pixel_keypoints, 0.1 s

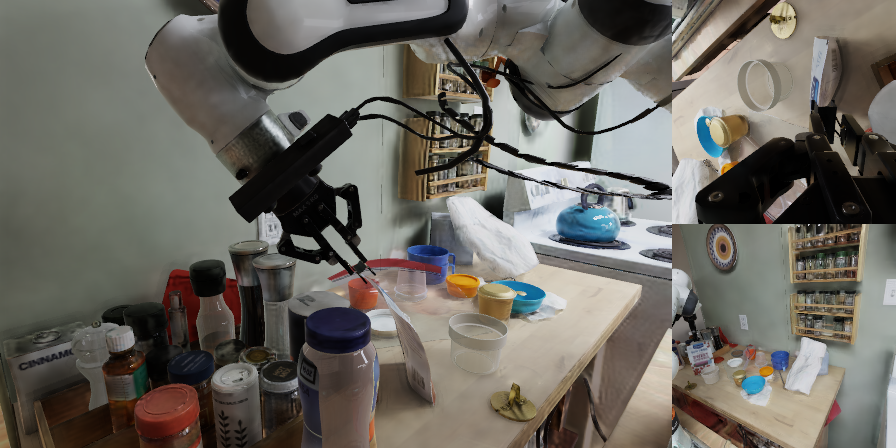R 22 49 528, 61 73 30, -76 65 -4, 19. Camera 368, -1 -98 -21

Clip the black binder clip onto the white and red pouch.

R459458504521548503510563504
